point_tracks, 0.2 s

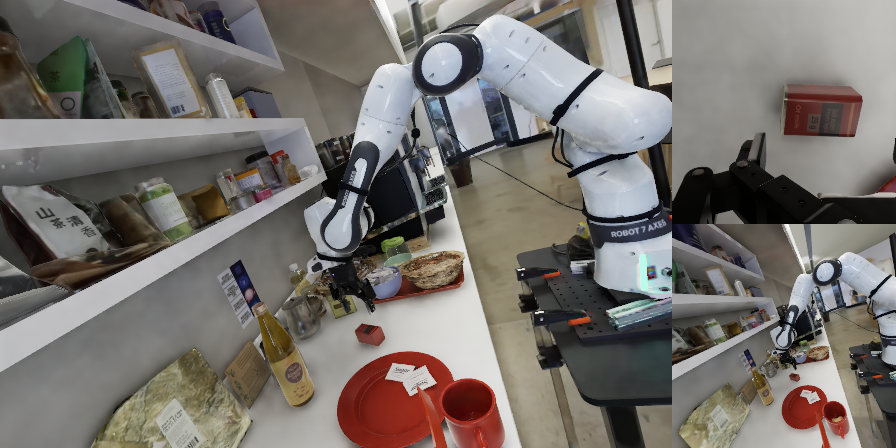R 69 255 925, 37 91 19, 70 -14 -70, 88. Camera 531, -37 -91 -19
0: (344.7, 276.2, 0.903)
1: (346.4, 312.2, 0.963)
2: (374.9, 314.1, 0.887)

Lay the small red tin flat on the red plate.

0: (346.5, 285.3, 0.909)
1: (348.7, 319.9, 0.971)
2: (376.5, 323.0, 0.894)
